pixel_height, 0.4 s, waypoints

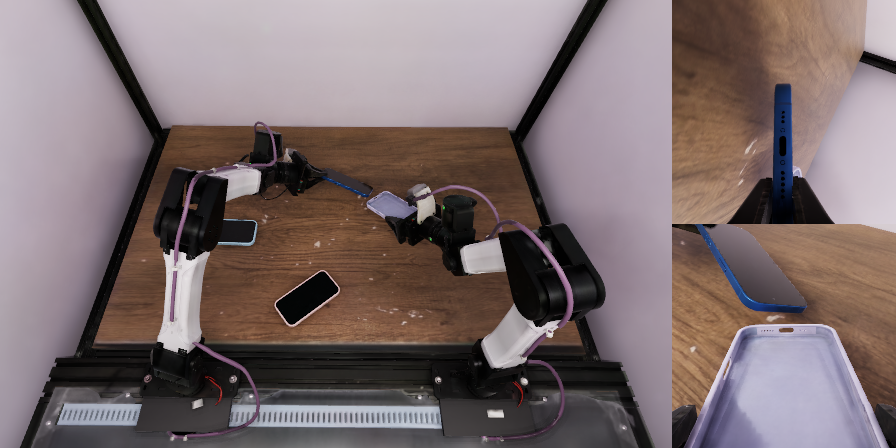R 169 768 534, -55 42 73, 80 2 59, 76. L -33 775 661, 83 46 33, 31 -86 42, 8. Camera 845, 0 84 54, 100 -1 0

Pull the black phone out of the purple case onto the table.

R408224031495509493496 L324161061494477495492
